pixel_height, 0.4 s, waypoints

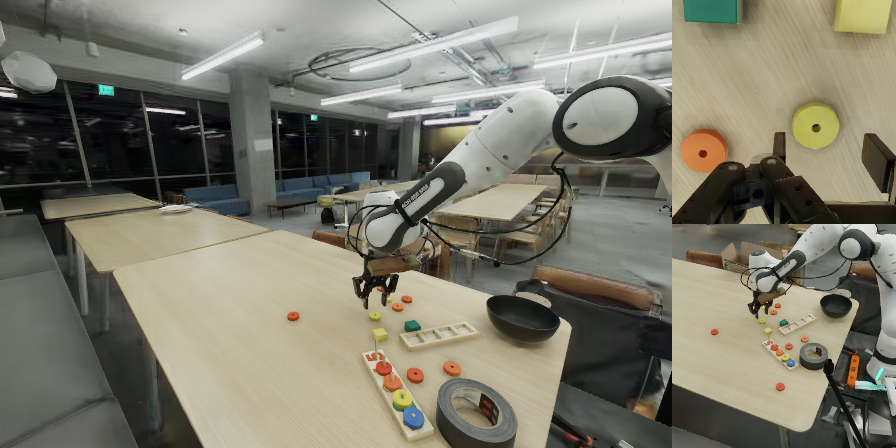R 114 440 733, 0 100 1, -96 0 -29, 52. Camera 488, 0 25 97, 100 1 0

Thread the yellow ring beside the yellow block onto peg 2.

R375314014499501500500
